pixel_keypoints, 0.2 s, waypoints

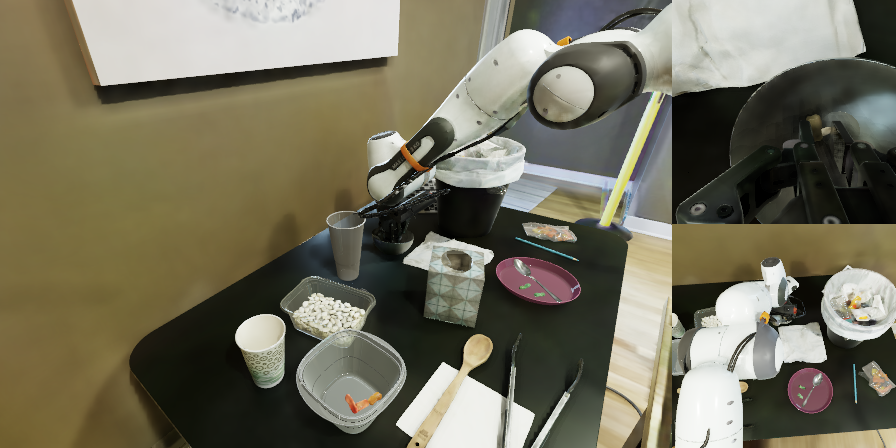R 175 67 1020, 18 84 52, -79 43 -43, 20. Camera 562, -4 -88 -47

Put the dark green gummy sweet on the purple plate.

R557482498562530497551540490
